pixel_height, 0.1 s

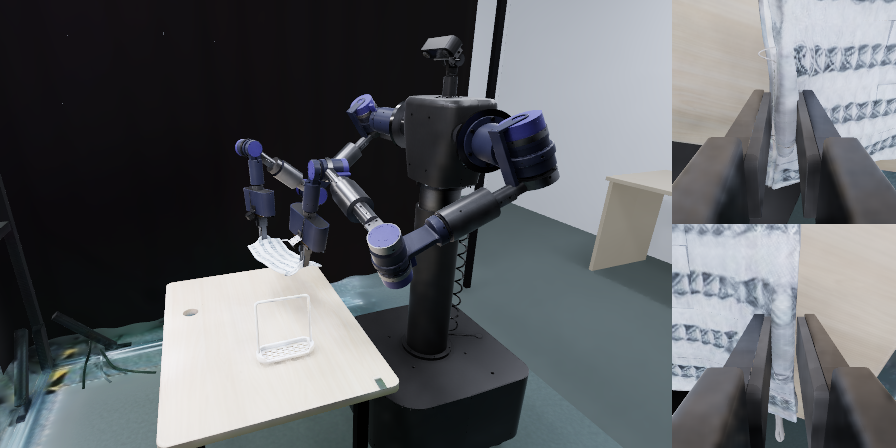R -264 541 1362, 5 100 -7, -63 9 77, 10. L -99 545 1151, -13 98 17, -60 -21 77, 10. Camera 763, 0 34 94, 100 0 0

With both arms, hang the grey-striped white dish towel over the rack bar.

R263231254498506498490 L302259250501505502490
